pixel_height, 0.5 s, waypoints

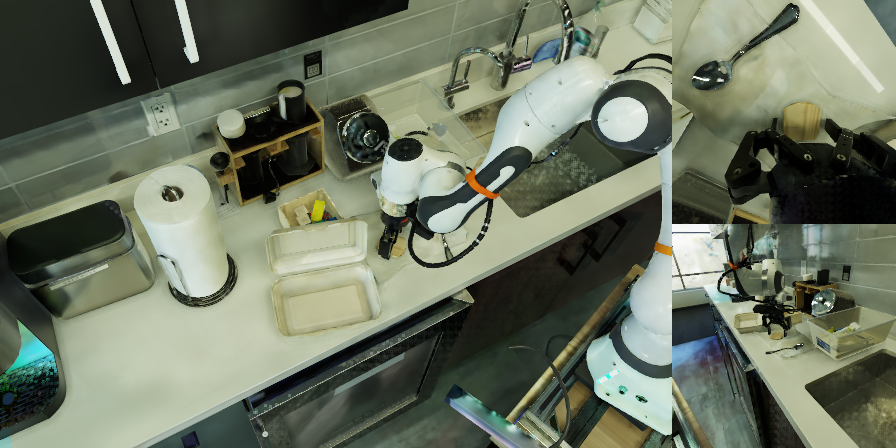R 144 1153 772, 0 100 0, -40 0 -92, 84. Camera 1164, 0 81 59, 100 0 0

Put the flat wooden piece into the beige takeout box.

R392245010500502500460
